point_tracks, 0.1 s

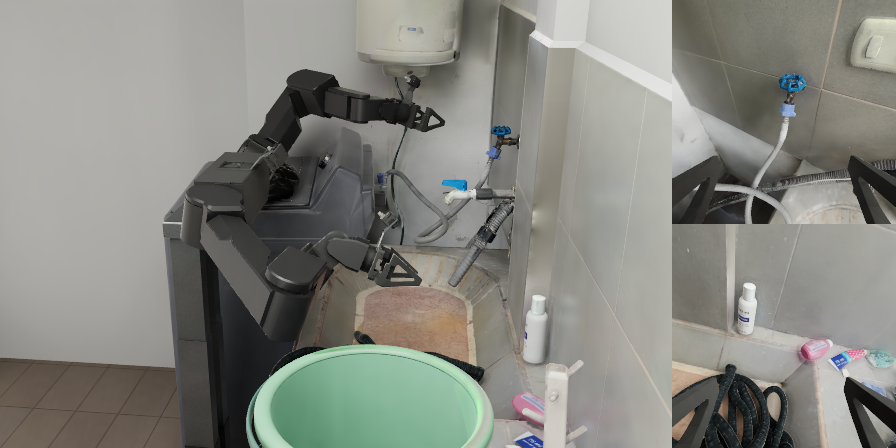R 158 107 1483, 93 37 0, -3 8 -100, 99. L 270 -296 2050, 88 11 46, 41 31 -86, 99. Base. Camera 834, 0 -94 -34
0: (358.9, 254.8, 1.483)
1: (411.4, 272.2, 1.542)
2: (415.7, 281.0, 1.424)
10: (395.6, 111.5, 1.995)
11: (442.7, 123.2, 1.999)
12: (420.6, 115.4, 2.101)
base: (0.000, 0.000, 0.000)

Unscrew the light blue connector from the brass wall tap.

0: (358.8, 255.0, 1.483)
1: (411.4, 272.2, 1.542)
2: (415.7, 281.0, 1.424)
10: (395.6, 111.5, 1.995)
11: (442.7, 123.2, 1.999)
12: (420.6, 115.3, 2.101)
base: (0.010, -0.002, 0.001)
